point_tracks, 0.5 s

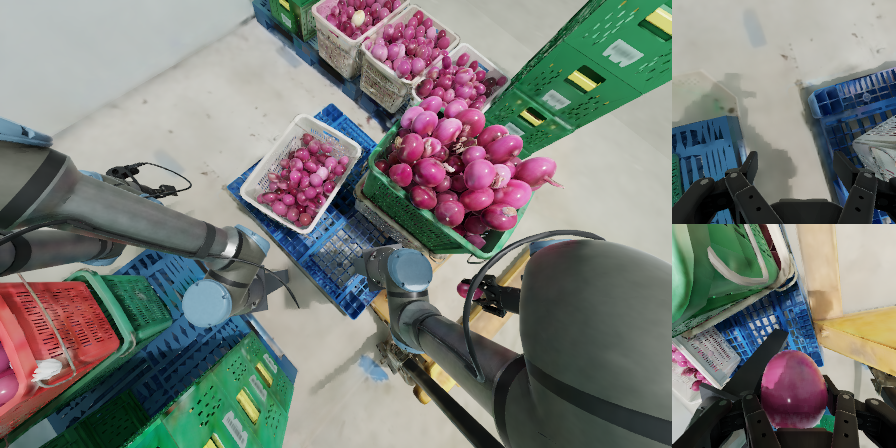R 476 238 683, -43 7 90, 37 92 10, 65. L -719 -107 792, -19 -3 98, 87 -47 15, 88. Camera 1381, 7 -20 -98
0: (508.6, 298.9, 0.574)
1: (463.6, 279.0, 0.678)
2: (470.7, 299.7, 0.687)
10: (142.0, 195.2, 0.675)
11: (178.2, 193.0, 0.801)
12: (152.5, 204.4, 0.784)

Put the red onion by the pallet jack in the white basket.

0: (500.5, 263.9, 0.495)
1: (453.8, 255.3, 0.604)
2: (459.8, 267.2, 0.607)
10: (141.9, 195.3, 0.674)
11: (178.1, 193.0, 0.800)
12: (152.4, 204.4, 0.784)
